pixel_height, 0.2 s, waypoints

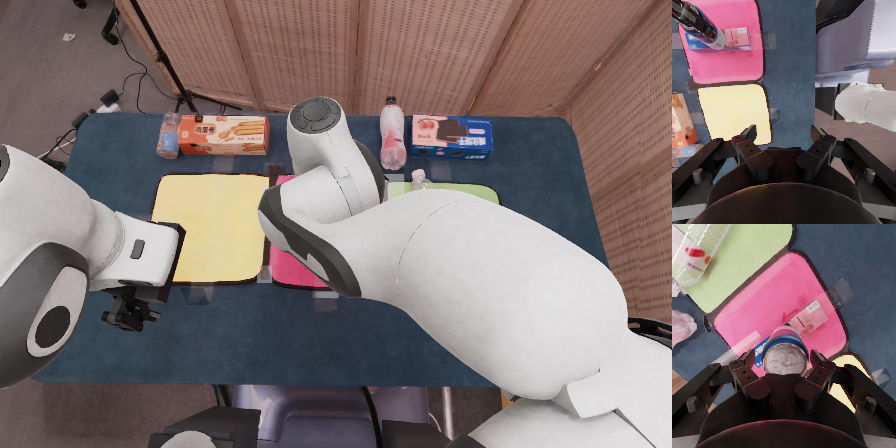R -27 717 300, 0 100 1, -61 1 -80, 85. L -269 546 101, -1 100 -5, -9 -5 -99, 85. Camera 842, 0 94 34, 100 0 0

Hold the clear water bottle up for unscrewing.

R323205146499500500501
